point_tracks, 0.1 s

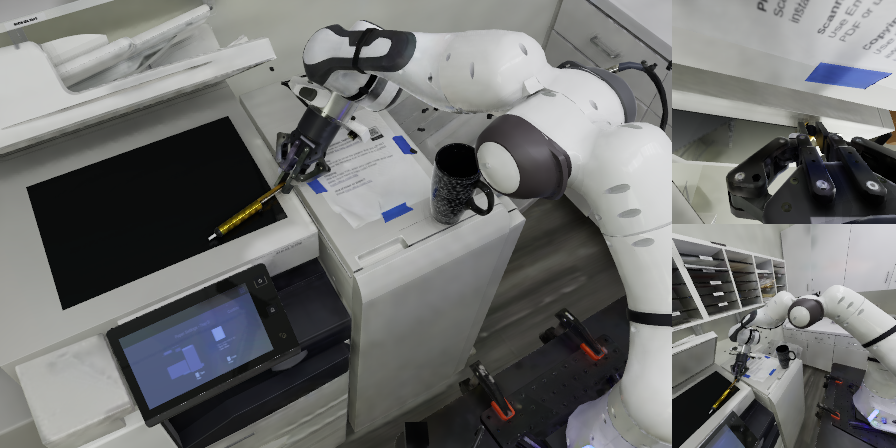R -103 -78 1211, -51 80 32, 70 60 -38, 17. Camera 955, 0 -58 -82
0: (314.5, 133.8, 1.173)
1: (278.2, 179.4, 1.218)
2: (290.7, 190.1, 1.204)

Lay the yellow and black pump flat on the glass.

0: (315.2, 133.5, 1.176)
1: (280.9, 181.3, 1.216)
2: (287.8, 187.2, 1.209)
